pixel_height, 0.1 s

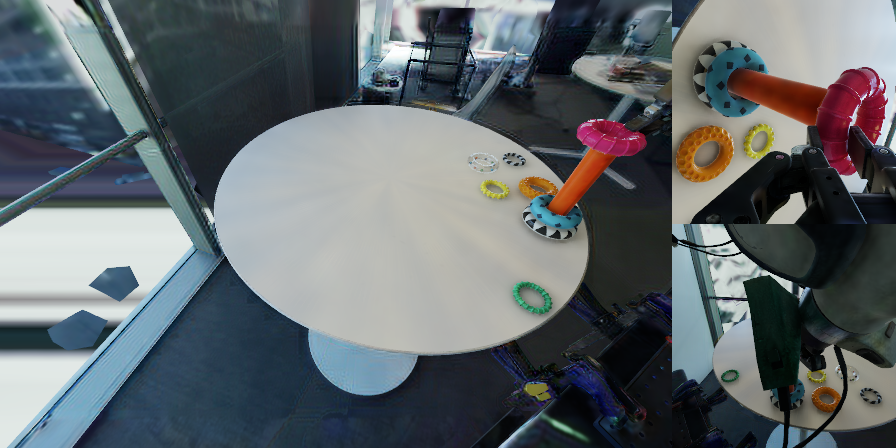R 525 237 454, -71 70 -8, -69 -72 -10, 27. Camera 462, 0 72 69, 100 0 0

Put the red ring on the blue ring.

R642130225498494498485
